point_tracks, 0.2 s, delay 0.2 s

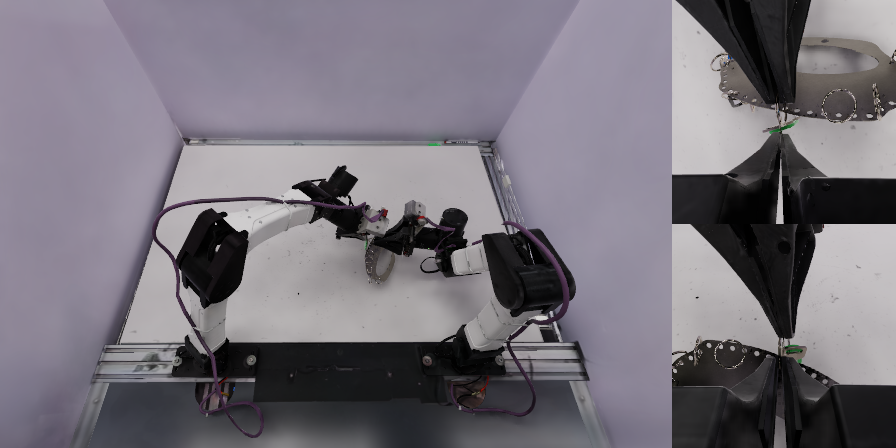R 115 44 844, -98 -11 14, 18 -81 57, 2. L 77 35 848, 72 45 52, -30 89 -34, 3. Camera 854, 0 -52 -86
0: (424.0, 245.7, 0.827)
1: (378.2, 243.6, 0.838)
2: (379.0, 236.7, 0.851)
10: (332.0, 216.6, 0.785)
11: (363.1, 240.8, 0.844)
12: (365.4, 233.1, 0.852)

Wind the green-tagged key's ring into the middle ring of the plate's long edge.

0: (423.8, 245.7, 0.826)
1: (378.0, 243.5, 0.836)
2: (378.7, 237.2, 0.848)
10: (331.7, 217.0, 0.786)
11: (363.0, 240.7, 0.845)
12: (365.0, 234.1, 0.852)
